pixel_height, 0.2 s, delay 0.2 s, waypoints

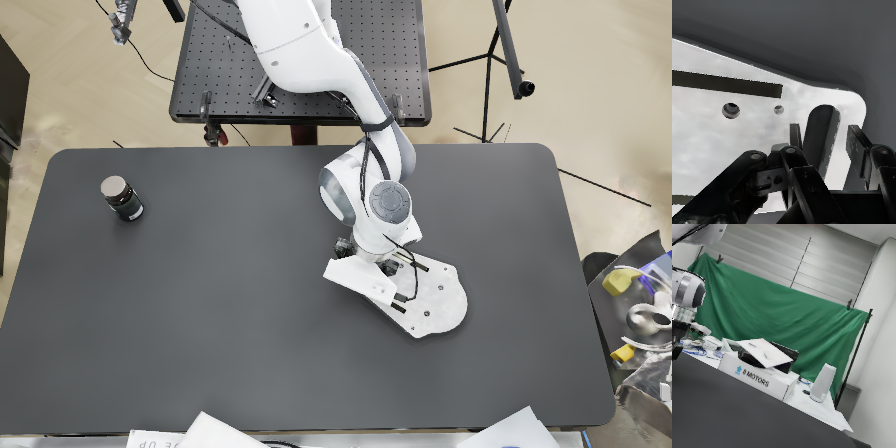R 51 1046 427, -9 99 7, -92 -11 38, 38. Camera 1102, 0 89 46, 100 0 0

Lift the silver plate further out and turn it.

R358251050490517490499
